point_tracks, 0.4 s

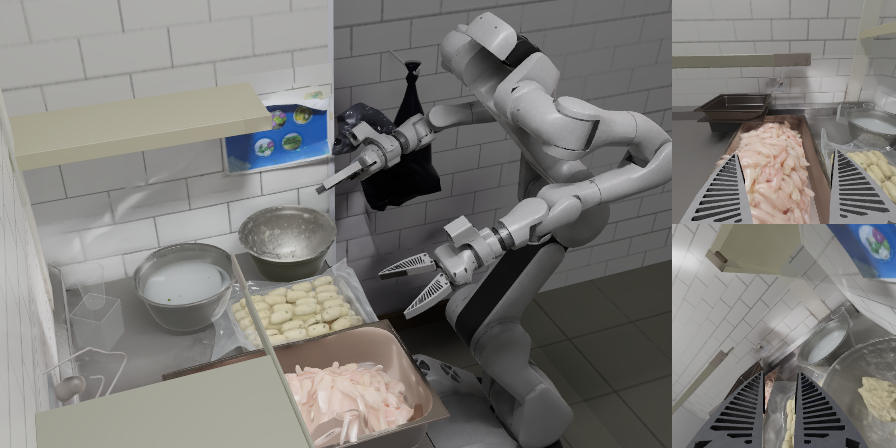R -28 -95 1997, -75 47 -46, -38 26 89, 41. L 126 147 1658, -88 46 -7, -34 -54 77, 119. Camera 1345, 0 -83 -56
0: (359.7, 165.6, 2.052)
1: (329.4, 182.7, 1.969)
2: (320.4, 190.1, 2.024)
10: (445.9, 267.2, 1.666)
11: (383.1, 274.3, 1.711)
12: (409.8, 314.7, 1.605)

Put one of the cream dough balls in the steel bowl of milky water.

0: (351.9, 181.5, 2.006)
1: (324.4, 203.7, 1.921)
2: (319.0, 215.5, 1.975)
